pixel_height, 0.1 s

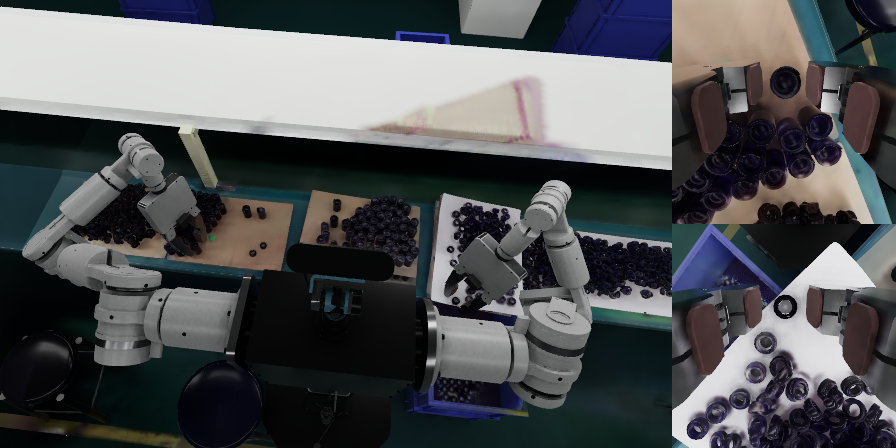R 414 1211 391, -16 98 -12, -56 1 83, 53. L -462 1264 597, 13 97 -19, -54 -9 -84, 53. Camera 1309, 2 88 48, 100 -2 0

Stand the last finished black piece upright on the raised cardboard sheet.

R456301093500500500499 L197247035501500499478
